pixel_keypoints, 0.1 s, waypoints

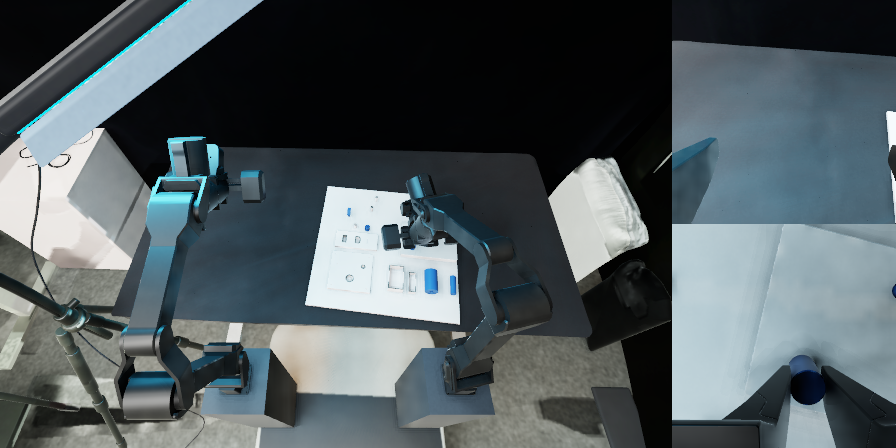R 206 49 932, -1 31 95, 99 -9 4, 13. L -233 -93 757, 1 -32 95, 100 -1 -2, 86. Camera 867, -2 -54 -84

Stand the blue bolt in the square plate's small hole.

R590504487574526489582524489 L372455499417435500368436499
